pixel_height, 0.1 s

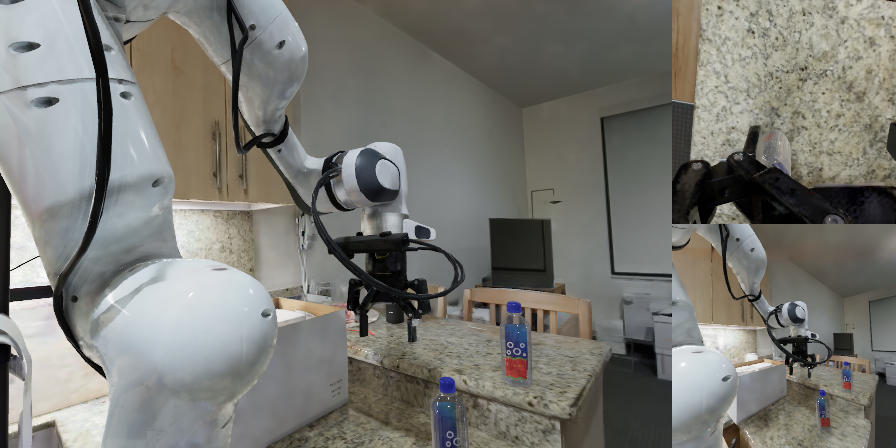R 82 185 612, -4 99 -12, -83 4 56, 88. Camera 465, 0 -3 100, 100 4 0

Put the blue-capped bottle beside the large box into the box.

R414341268503505498500
